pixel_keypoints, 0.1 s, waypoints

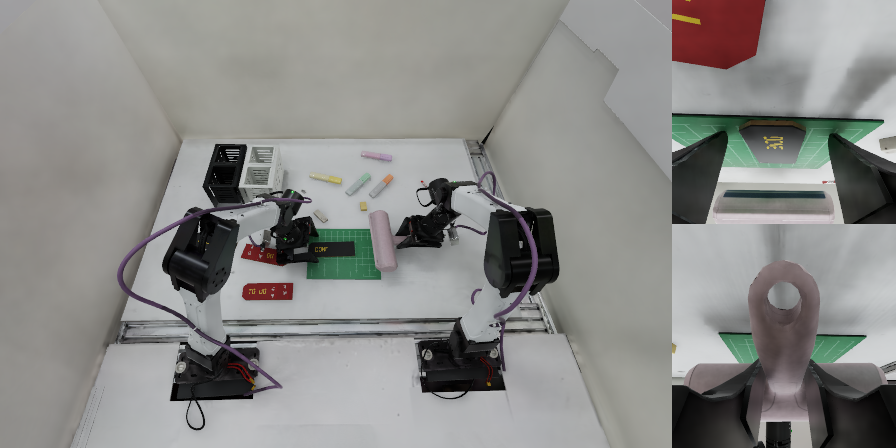R 194 50 905, -34 52 79, 6 85 -53, 29. L -69 72 936, 26 50 82, -4 -85 53, 82. Camera 852, 0 -52 -85

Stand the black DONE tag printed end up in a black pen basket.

R588493500564521491565529508 L464508499479513501478561495
